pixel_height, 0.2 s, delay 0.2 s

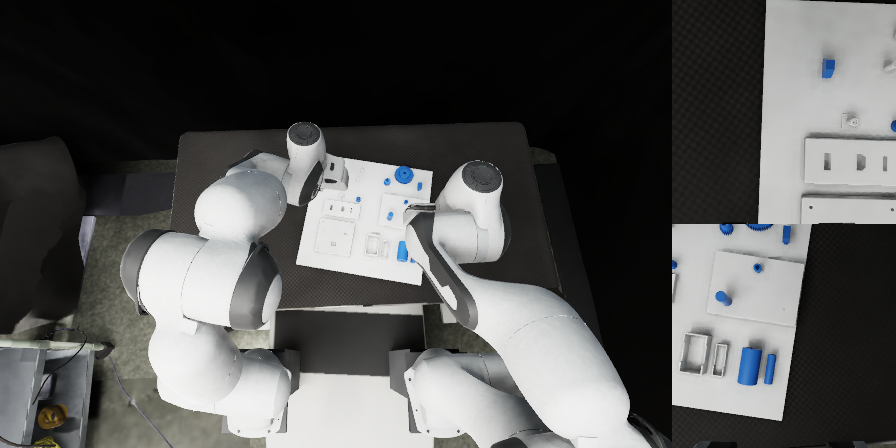R 253 897 301, 1 100 1, 100 -1 -2, 36. L -70 1014 459, 1 100 1, 99 -1 -15, 29. Camera 1173, 0 95 32, 100 0 0

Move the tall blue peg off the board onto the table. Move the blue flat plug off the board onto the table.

R408218164498511501499 L334174088499503501501
